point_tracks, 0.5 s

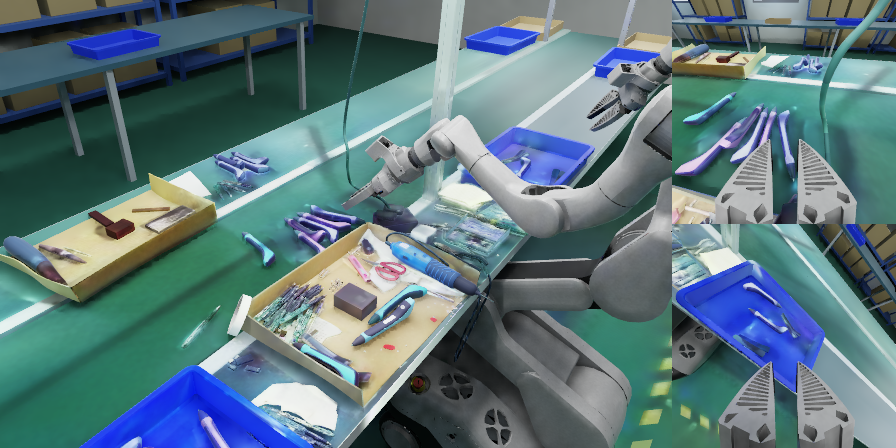R 788 -314 1626, -36 45 82, 6 -86 50, 40. L 44 -64 1476, -64 41 65, 46 -47 75, 45. Camera 792, 0 -85 -53
0: (625.4, 96.0, 1.528)
1: (595.7, 129.0, 1.611)
2: (592.1, 114.0, 1.641)
10: (381.7, 180.8, 1.398)
11: (356.8, 195.9, 1.500)
12: (346.5, 206.2, 1.451)

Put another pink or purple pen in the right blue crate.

0: (625.4, 96.0, 1.528)
1: (595.7, 129.2, 1.610)
2: (592.0, 113.8, 1.641)
10: (380.1, 183.2, 1.408)
11: (355.7, 198.5, 1.510)
12: (345.4, 209.1, 1.460)
